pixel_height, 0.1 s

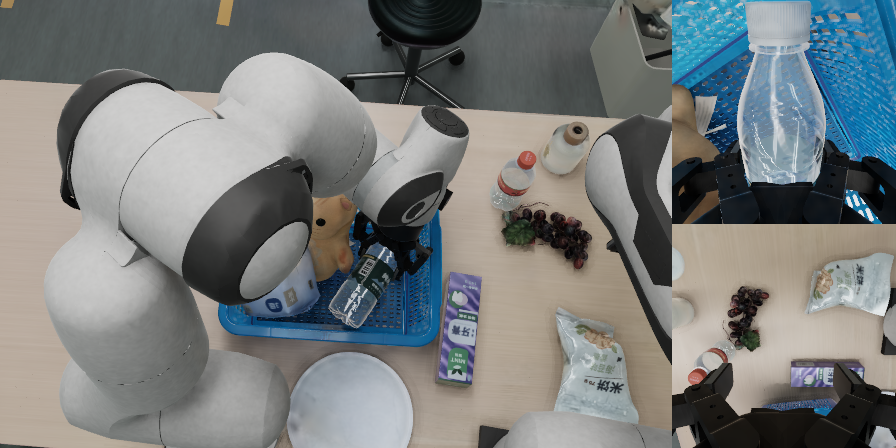R 373 743 319, -1 100 0, -17 0 -99, 85. L 77 995 337, -20 94 -29, 82 1 -57, 55. Camera 1055, 0 92 38, 100 0 0

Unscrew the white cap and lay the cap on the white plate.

L391249108500500500461
